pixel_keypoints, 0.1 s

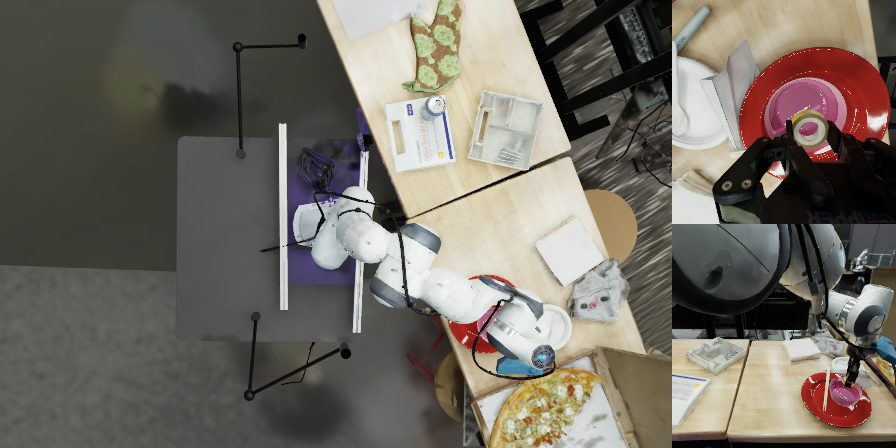R 523 333 1915, -6 -4 100, -100 -5 -6, 45. Camera 1988, 3 1 -100

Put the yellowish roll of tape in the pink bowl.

R673665499665654498657654500
